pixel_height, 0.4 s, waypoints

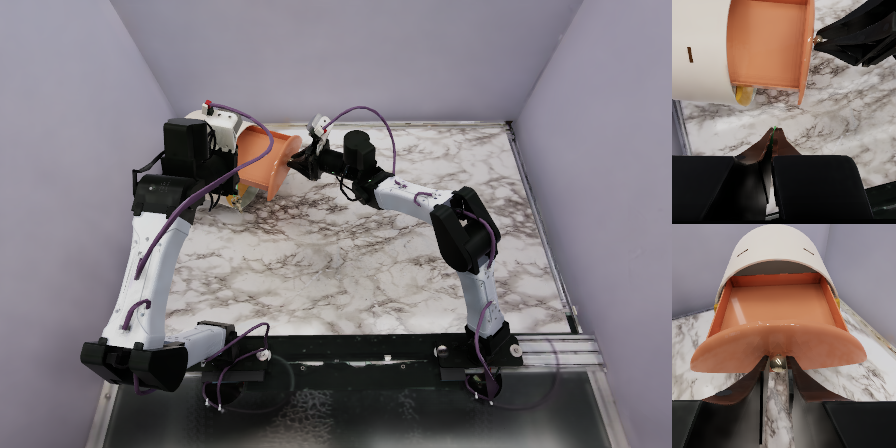R -107 730 607, -92 3 38, 38 1 92, 19. L -215 629 478, 18 60 78, 97 1 -23, 2. Camera 954, 0 87 50, 100 0 0

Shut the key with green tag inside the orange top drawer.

R293159224500500500494 L238152323482510504498
